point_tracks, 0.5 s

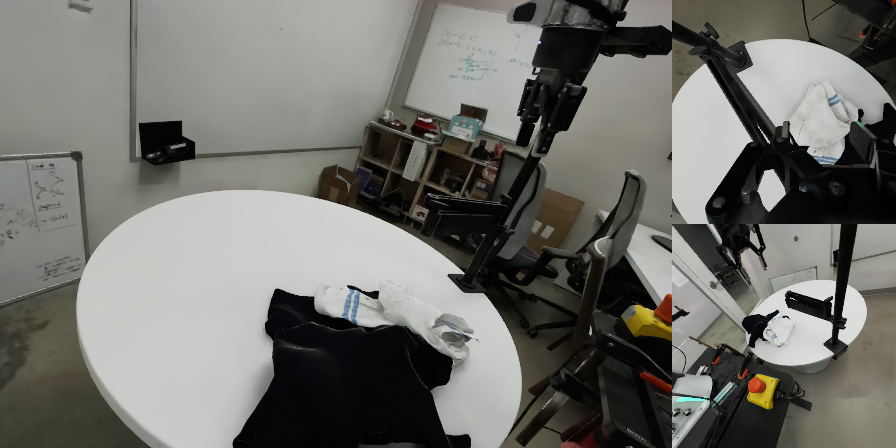R 312 -124 525, -8 88 47, -11 46 -88, 64. Camera 411, 27 -87 -41
0: (559.9, 64.6, 0.469)
1: (519.5, 141.0, 0.562)
2: (541.1, 154.2, 0.489)

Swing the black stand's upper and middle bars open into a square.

0: (497.7, 113.2, 0.610)
1: (469.9, 167.6, 0.699)
2: (493.3, 179.6, 0.645)
